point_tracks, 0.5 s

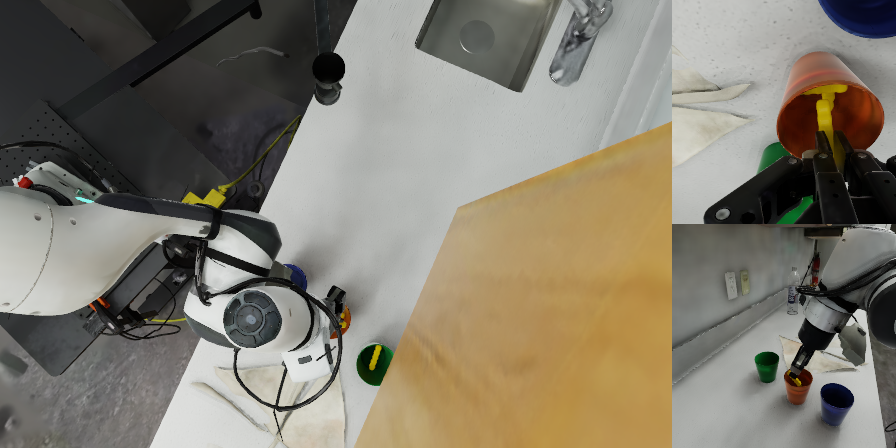R -1 185 864, 29 21 93, 47 -88 5, 10. Camera 966, 0 -7 -100
0: (314.2, 320.9, 0.752)
1: (331.9, 328.6, 0.863)
2: (339.2, 314.6, 0.865)

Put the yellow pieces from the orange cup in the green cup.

0: (313.3, 322.1, 0.739)
1: (333.7, 328.2, 0.850)
2: (338.6, 318.6, 0.851)
